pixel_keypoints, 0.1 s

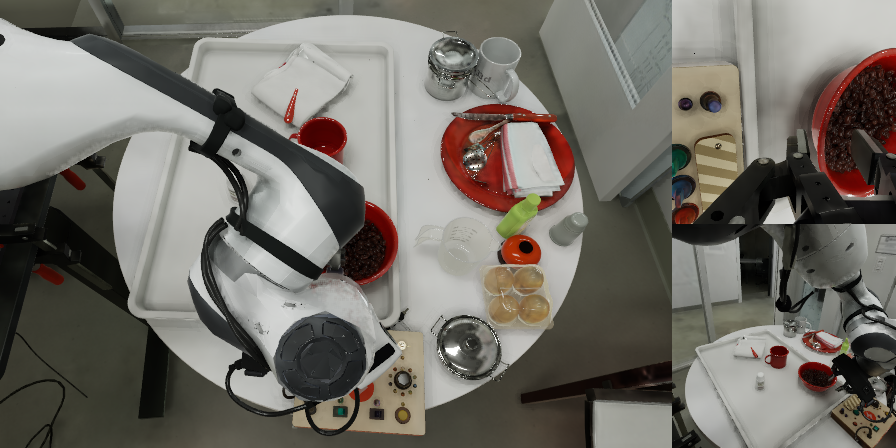R 0 96 674, 3 -1 100, 5 -100 -1, 34. Camera 741, -1 -45 -89

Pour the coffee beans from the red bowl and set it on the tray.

R501628494504619497507571491
